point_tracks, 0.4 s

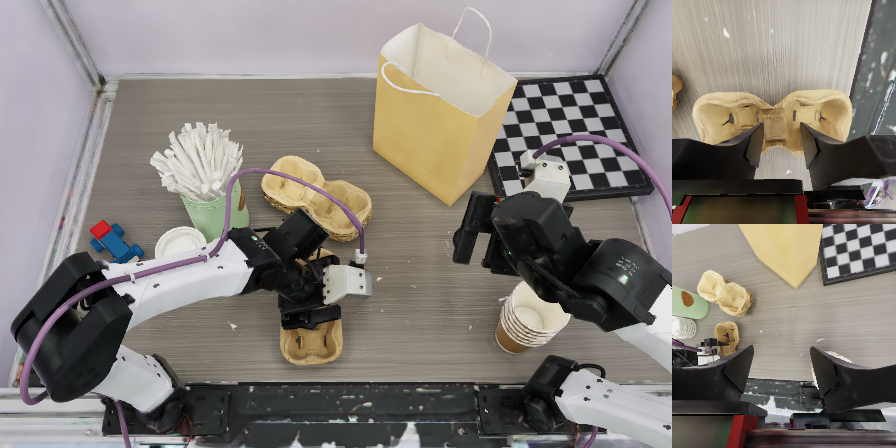R 220 23 795, -9 -37 92, 98 12 15, 87. L -40 146 953, 49 43 76, 2 86 -50, 54. Camera 951, -1 -49 -87
0: (522.7, 278.4, 0.684)
1: (453.7, 235.4, 0.787)
2: (523.6, 243.9, 0.803)
10: (272.9, 284.7, 0.862)
11: (312.8, 329.4, 0.934)
12: (312.9, 288.9, 0.972)

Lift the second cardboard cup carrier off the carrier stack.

0: (522.7, 278.3, 0.684)
1: (453.7, 235.3, 0.787)
2: (523.5, 243.8, 0.802)
10: (271.0, 278.7, 0.842)
11: (312.2, 324.8, 0.915)
12: (312.1, 283.3, 0.952)
